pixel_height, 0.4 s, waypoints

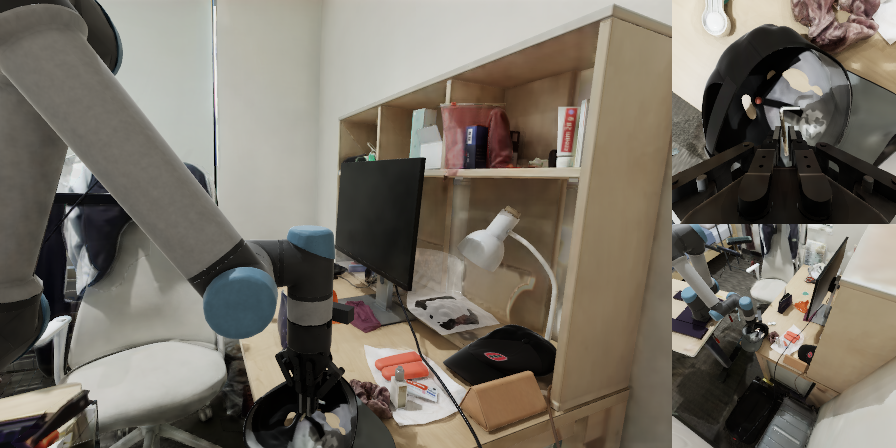R -37 382 516, 0 100 0, 88 0 -48, 8. Camera 451, 0 14 99, 100 -3 0

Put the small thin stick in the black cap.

R306415043500500500492
